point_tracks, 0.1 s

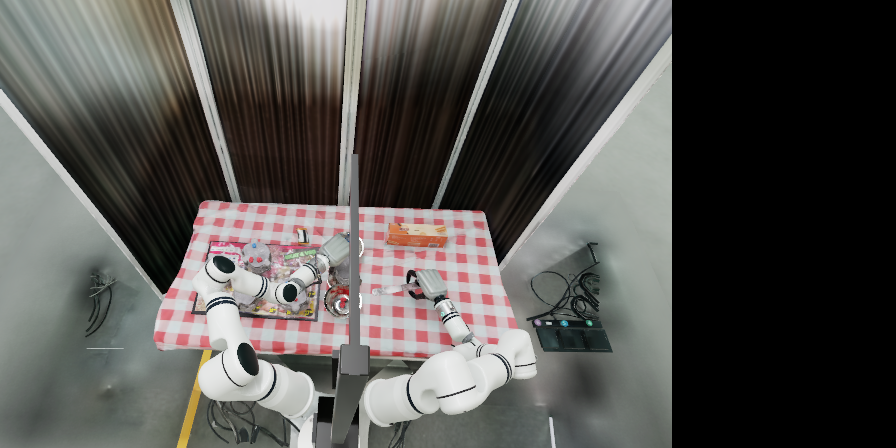R 252 217 1392, -74 28 62, -18 -96 21, 24, tips -22 99 111, -39 119 135, -35 88 77, -47 85 61, -66 89 51. L 23 128 1369, 23 53 82, 70 -67 24, 97, tips 9 74 136, 22 157 141, 29 86 94, 42 85 73, 60 88 60. Camera 1352, 2 -56 -83
0: (439.9, 280.2, 1.317)
1: (410.2, 293.1, 1.387)
2: (407.4, 280.6, 1.396)
3: (-0.022, 0.099, 0.111)
4: (-0.039, 0.119, 0.135)
5: (-0.035, 0.088, 0.077)
6: (-0.047, 0.085, 0.061)
7: (-0.066, 0.089, 0.051)
10: (334.8, 244.4, 1.271)
11: (354.7, 249.8, 1.383)
12: (330.8, 273.6, 1.355)
13: (0.009, 0.074, 0.136)
14: (0.022, 0.157, 0.141)
15: (0.029, 0.086, 0.094)
16: (0.042, 0.085, 0.073)
17: (0.060, 0.088, 0.060)

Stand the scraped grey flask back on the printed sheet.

0: (441.7, 282.0, 1.322)
1: (410.8, 291.0, 1.393)
2: (409.6, 285.2, 1.397)
10: (337.0, 244.1, 1.273)
11: (358.0, 249.5, 1.384)
12: (332.8, 274.5, 1.355)
14: (0.022, 0.156, 0.141)
